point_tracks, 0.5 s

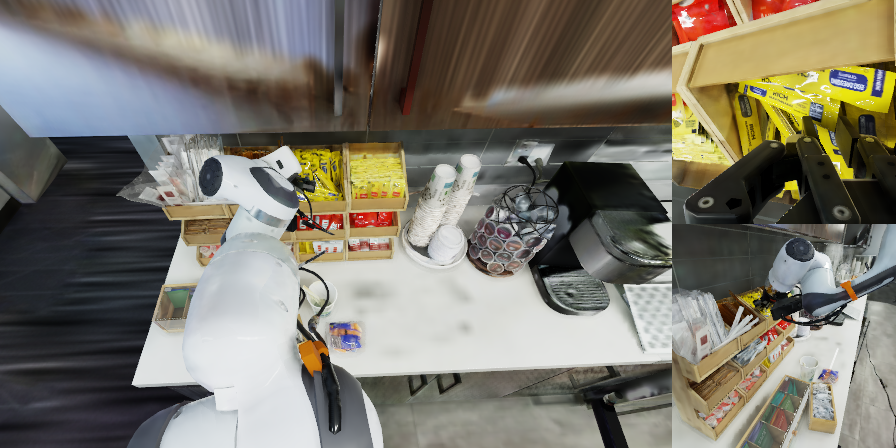R -77 -110 852, 42 -8 90, -89 -25 39, 22. Camera 943, 1 -61 -79
0: (282.7, 182.1, 0.744)
1: (314.5, 185.4, 0.844)
2: (301.5, 182.4, 0.860)

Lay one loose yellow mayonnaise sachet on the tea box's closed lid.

0: (277.3, 181.1, 0.748)
1: (314.9, 184.7, 0.835)
2: (303.0, 182.2, 0.858)
